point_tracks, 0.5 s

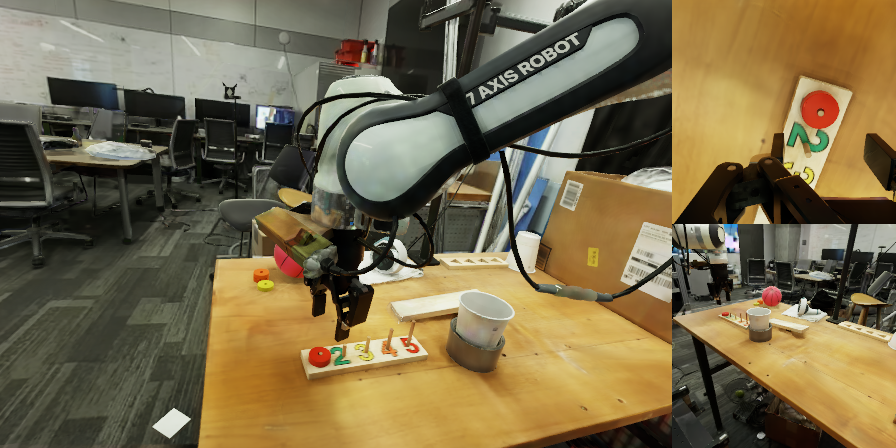R -10 152 502, -12 94 33, -57 -34 75, 57. Camera 387, 11 -94 -32
0: (338.5, 251.9, 0.462)
1: (344.0, 337.9, 0.473)
2: (316.0, 309.5, 0.531)

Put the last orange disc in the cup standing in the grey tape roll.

0: (330.0, 251.9, 0.464)
1: (336.5, 338.2, 0.473)
2: (309.2, 310.5, 0.531)
